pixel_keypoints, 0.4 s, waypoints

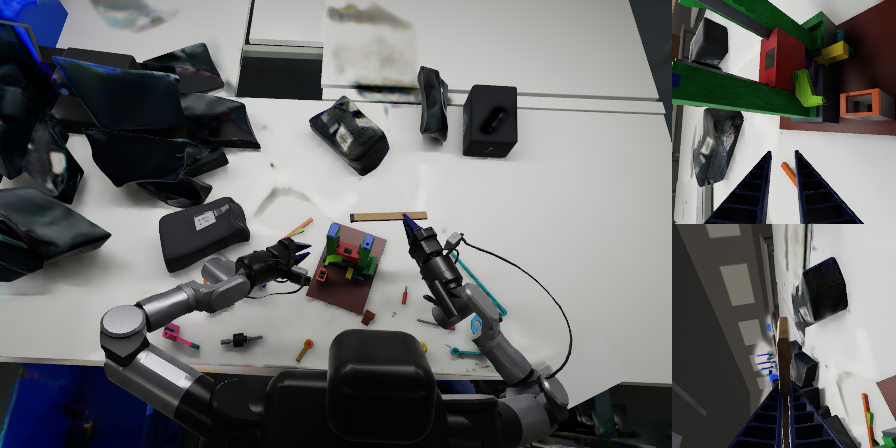R 193 -18 1166, -31 -79 52, -5 56 83, 8. L -81 76 1219, 70 -19 69, -18 88 43, 24. Camera 1298, 2 -38 -93

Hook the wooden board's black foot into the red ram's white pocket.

R584537467558481446558483443 L440560502471548502476530491
